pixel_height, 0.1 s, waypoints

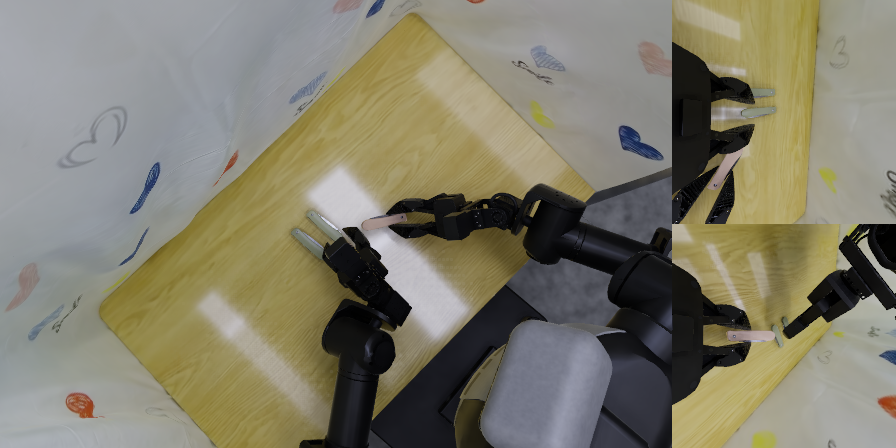R 122 1343 163, -81 58 1, -18 -28 94, 23. L 4 1337 121, -36 76 55, 75 -12 65, 39. Camera 1412, 0 99 11, 100 0 0

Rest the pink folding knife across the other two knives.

R392221075508497506480 L333240086502505495502
